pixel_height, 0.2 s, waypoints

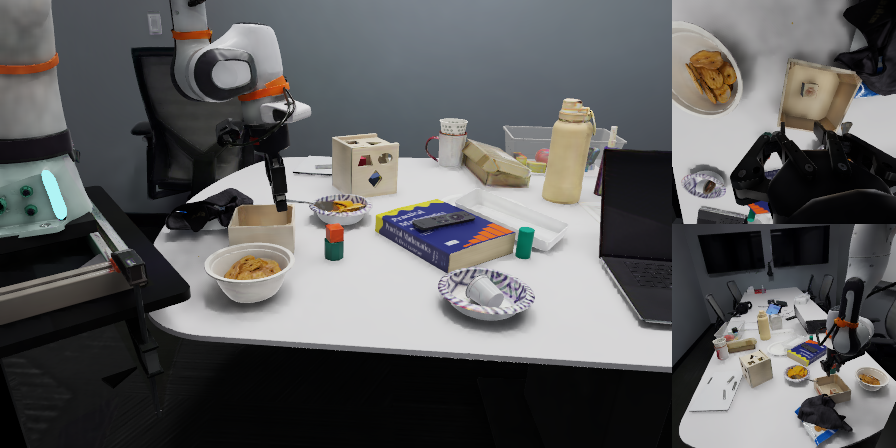R -116 352 971, 10 99 -2, -22 4 97, 54. Camera 449, 0 38 93, 100 0 0

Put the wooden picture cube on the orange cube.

R265199104501507507500
